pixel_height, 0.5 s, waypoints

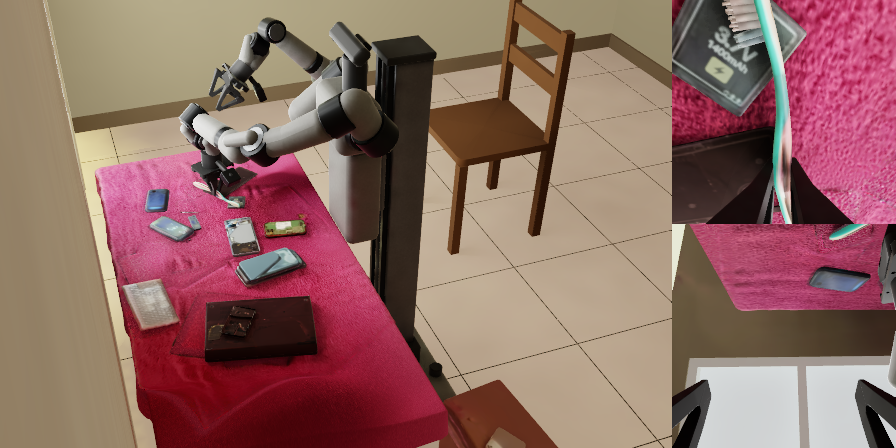R -335 1106 2113, -67 71 -24, 33 -1 -95, 89. L -338 1312 1962, 0 100 1, -76 1 -65, 9. Base. Camera 1330, 0 59 81, 100 0 0

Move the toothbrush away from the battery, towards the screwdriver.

R216100224500500500500 L212186037499500501491 B500500500
